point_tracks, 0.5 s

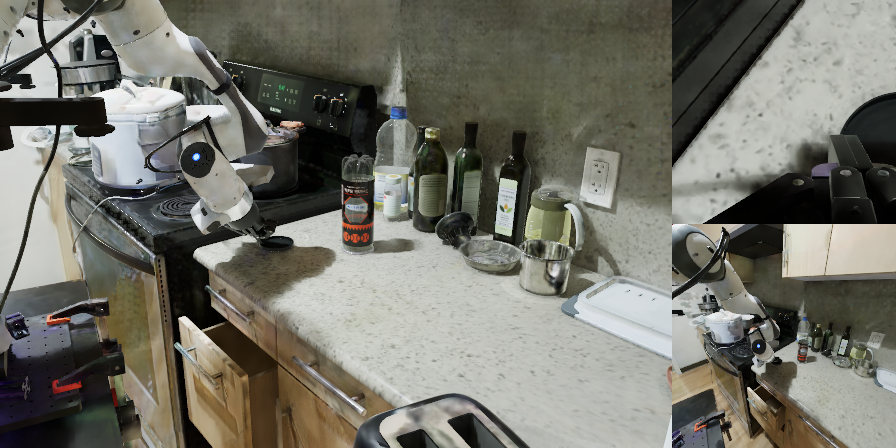R -175 32 1404, 24 44 87, 94 10 -31, 1. Camera 996, -1 -93 -36
0: (242.4, 214.5, 1.300)
1: (257.4, 237.2, 1.407)
2: (265.7, 238.2, 1.400)

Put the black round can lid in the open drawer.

0: (238.8, 198.4, 1.279)
1: (254.0, 222.9, 1.386)
2: (262.0, 223.8, 1.380)
